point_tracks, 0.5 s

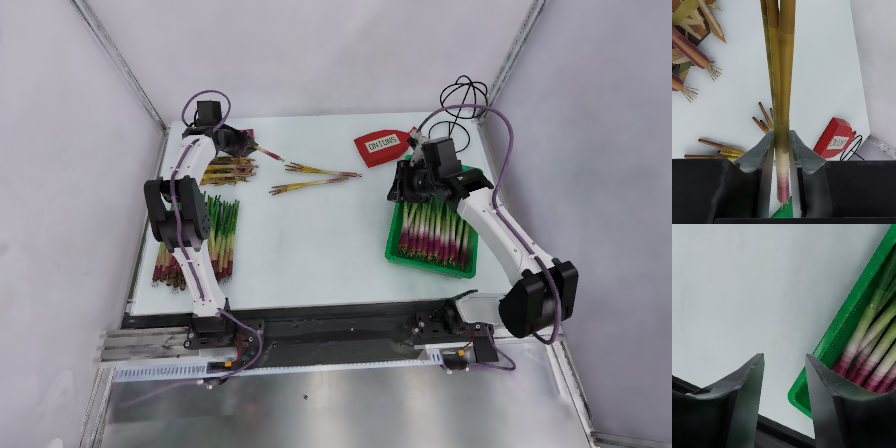R 158 -75 901, -41 -13 90, 91 -4 41, 34. L -258 -242 1064, 18 -21 96, 39 -88 -27, 12. Camera 963, -1 -45 -89
0: (426.7, 198.2, 0.793)
1: (387.9, 195.2, 0.890)
2: (405.4, 195.1, 0.912)
10: (234.1, 145.2, 0.949)
11: (253.8, 140.6, 1.060)
12: (250.4, 150.3, 1.068)

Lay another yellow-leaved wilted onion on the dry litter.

0: (427.8, 198.6, 0.793)
1: (389.6, 195.9, 0.891)
2: (407.3, 195.9, 0.913)
10: (216.1, 140.3, 0.975)
11: (224.8, 145.2, 1.094)
12: (224.1, 154.5, 1.093)
